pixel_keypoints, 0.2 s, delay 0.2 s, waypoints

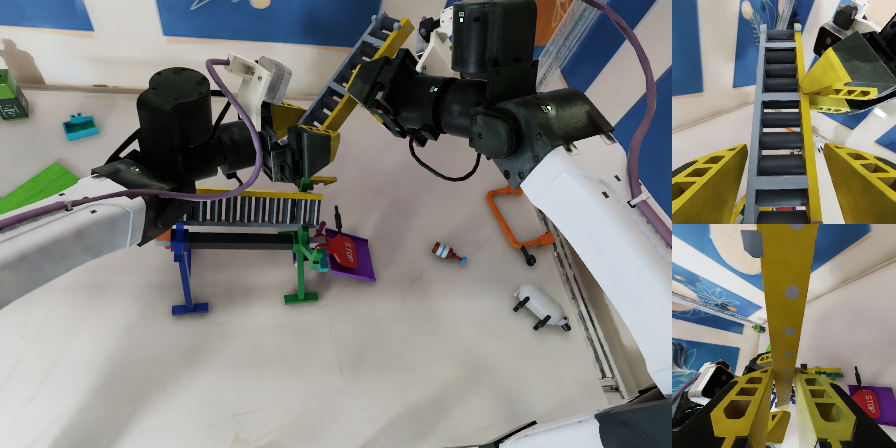R 30 -163 551, -66 -30 69, 60 35 72, 19. L -23 -126 575, 86 -30 43, 52 52 -68, 74. Camera 699, 12 -53 -84

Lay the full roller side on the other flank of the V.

R600325497518307517528319491 L345409465458400464424355473
